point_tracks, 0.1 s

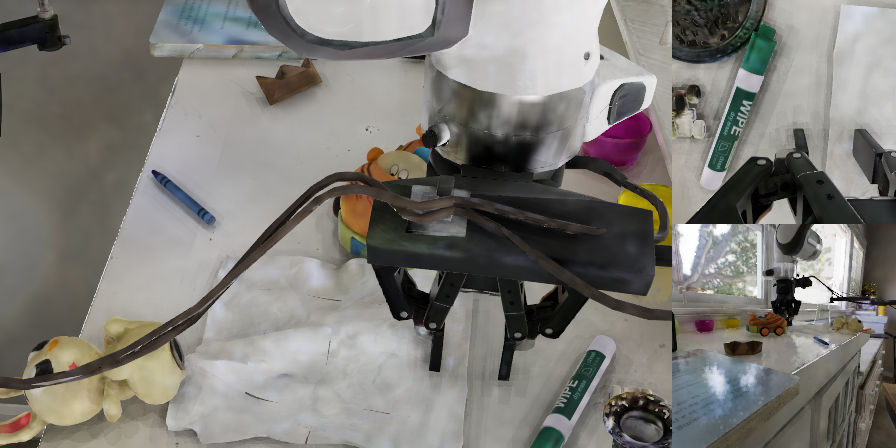R 87 84 644, -1 79 61, -99 -11 13, 40. Camera 487, 0 -78 -62
0: (490.2, 204.5, 0.571)
1: (518.6, 359.8, 0.641)
2: (424.6, 348.4, 0.648)

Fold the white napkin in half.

0: (481.1, 220.3, 0.578)
1: (510.2, 370.1, 0.649)
2: (417.9, 358.4, 0.657)
